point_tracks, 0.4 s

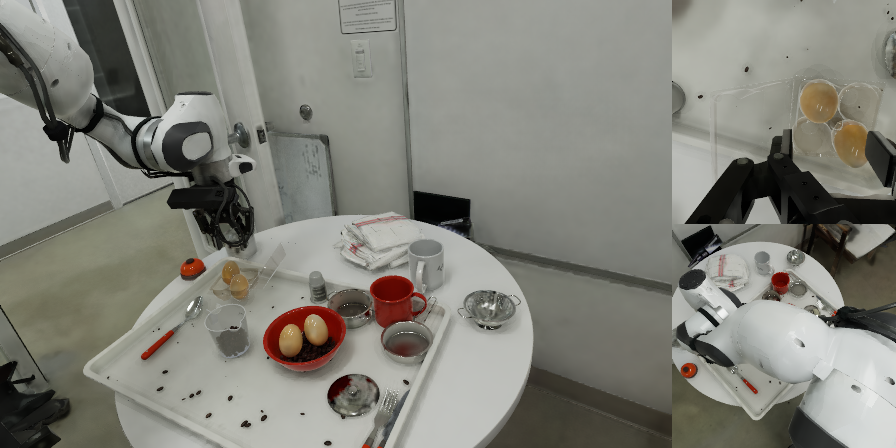R -239 49 966, 10 88 47, -98 0 21, 54. Camera 620, -13 -88 -46
0: (219.7, 198.1, 0.909)
1: (246.7, 245.8, 0.958)
2: (216.8, 245.3, 0.974)

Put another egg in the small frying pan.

0: (211.8, 202.0, 0.964)
1: (239.9, 245.0, 1.017)
2: (210.1, 248.6, 1.021)
